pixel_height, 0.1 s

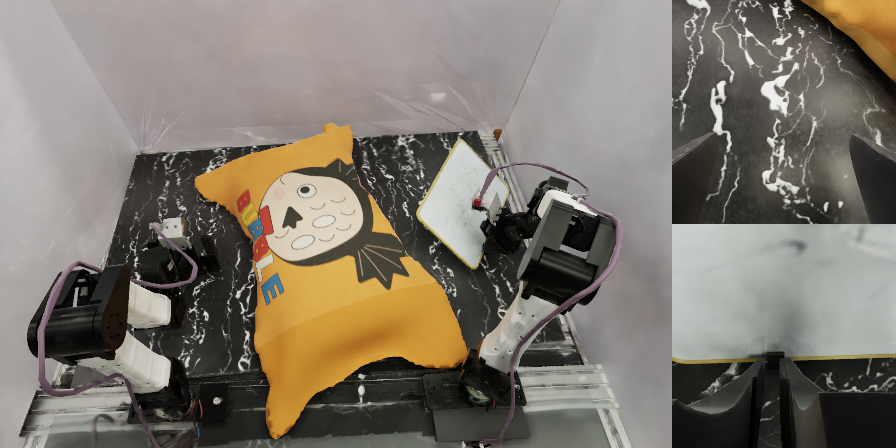R 358 838 513, -49 80 35, 52 -5 85, 11. L -369 831 504, -1 32 95, 100 -8 4, 89. Camera 882, -2 82 57, 100 3 0

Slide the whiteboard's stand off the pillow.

R485248043497499504489 L198250051
